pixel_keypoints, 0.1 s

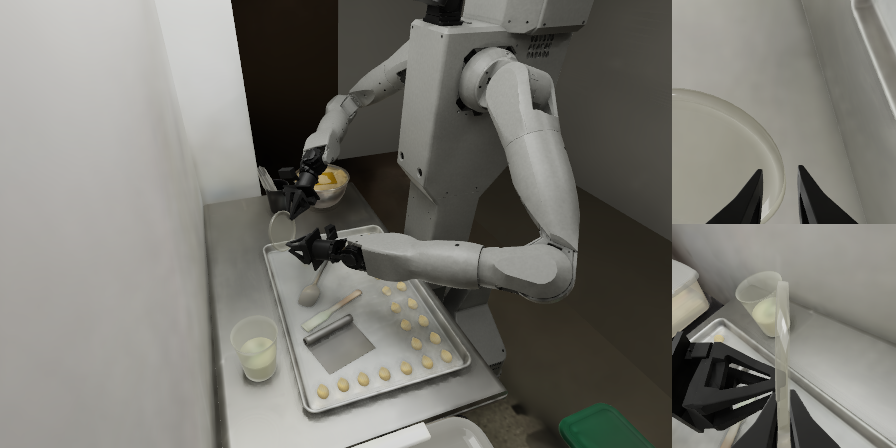R -132 -24 1121, -32 82 -47, -86 -4 51, 7. L -129 67 1112, -86 -4 50, 23 86 46, 22. Camera 883, 0 -82 -58

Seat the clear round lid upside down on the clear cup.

R470441500458488502453488498 L493539497460545499455523495
